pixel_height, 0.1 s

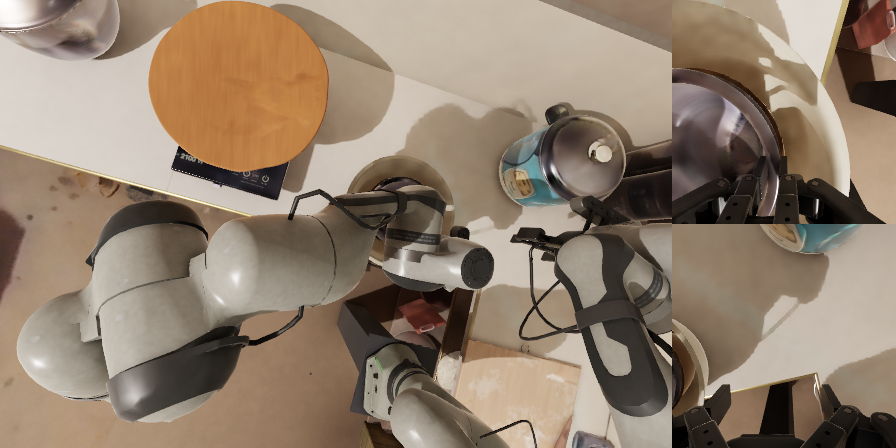R 562 690 -16, -1 100 0, 88 1 -48, 88. L 284 809 -9, 0 100 9, -3 9 -100, 16. Camera 932, 12 99 6, 99 -12 0

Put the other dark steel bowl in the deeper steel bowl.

R528247242500500500499 L406244121500489500484
